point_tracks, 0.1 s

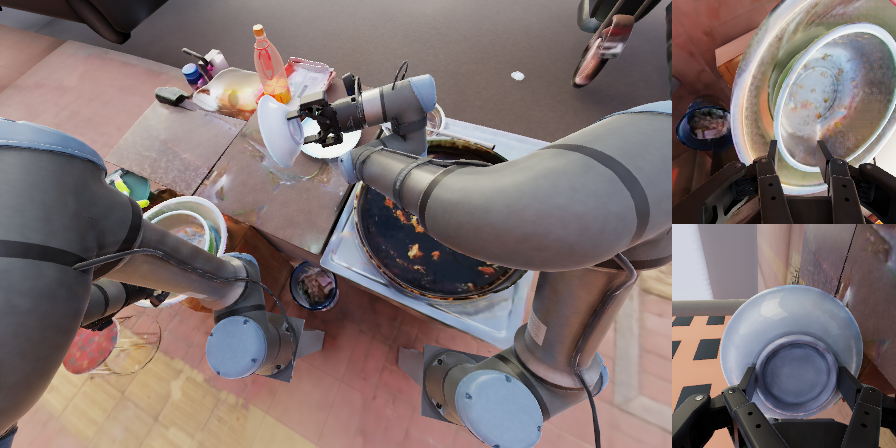R -99 -236 604, -95 13 28, 31 39 87, 79. L -477 143 677, -2 -3 100, -64 -77 -4, 40. Camera 759, -10 -41 -91
0: (342.3, 117.0, 0.570)
1: (286.5, 113.9, 0.561)
2: (304.7, 142.8, 0.647)
10: (129.8, 287.4, 0.558)
11: (158.2, 266.7, 0.676)
12: (172.6, 283.1, 0.679)

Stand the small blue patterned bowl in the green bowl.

0: (340.7, 121.9, 0.577)
1: (289.2, 125.6, 0.580)
2: (299.2, 142.2, 0.631)
10: (129.9, 287.4, 0.557)
11: (158.3, 266.7, 0.676)
12: (172.6, 283.1, 0.678)
